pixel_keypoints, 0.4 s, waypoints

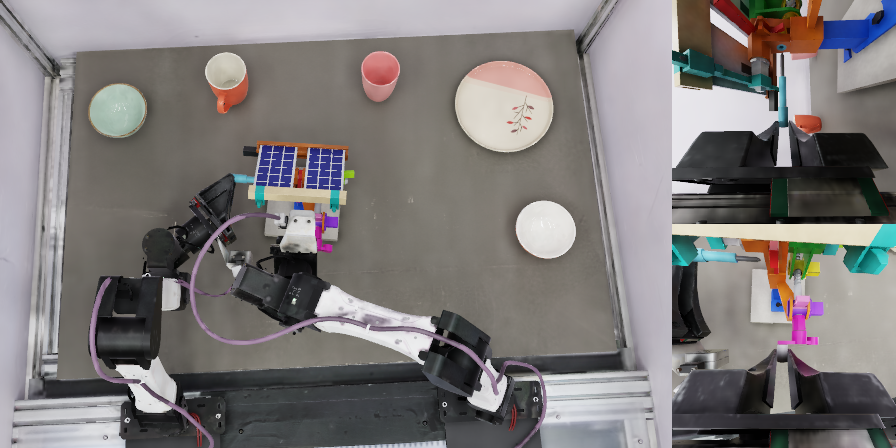R -65 59 1325, 6 -57 82, 100 5 -4, 15. L -199 -77 1366, 77 -62 16, 0 25 97, 15. Camera 1441, 0 -26 -97

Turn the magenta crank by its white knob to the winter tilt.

R464606487463541487479543488 L346498500396443495396438505
